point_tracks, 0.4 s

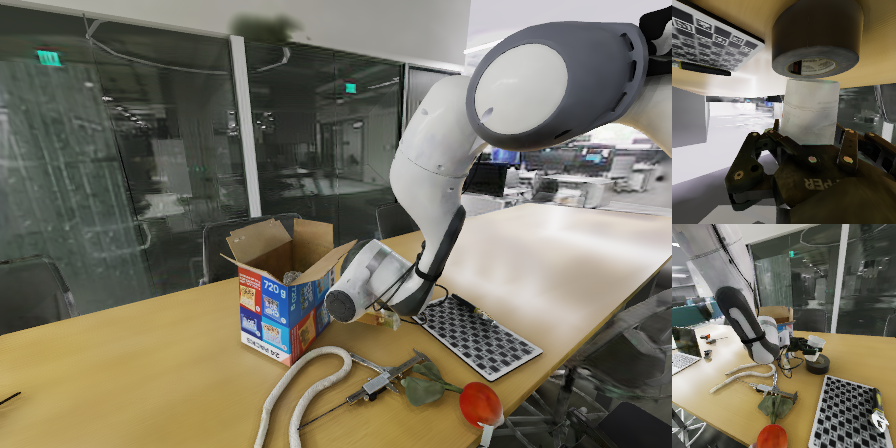R 148 150 842, 42 -3 91, -91 -7 41, 83. Camera 531, -3 -96 -29
0: (372.3, 280.5, 0.733)
1: (400.5, 274.7, 0.821)
2: (367.8, 269.8, 0.863)

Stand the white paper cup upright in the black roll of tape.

0: (372.6, 280.8, 0.745)
1: (400.8, 275.7, 0.831)
2: (368.9, 269.7, 0.875)
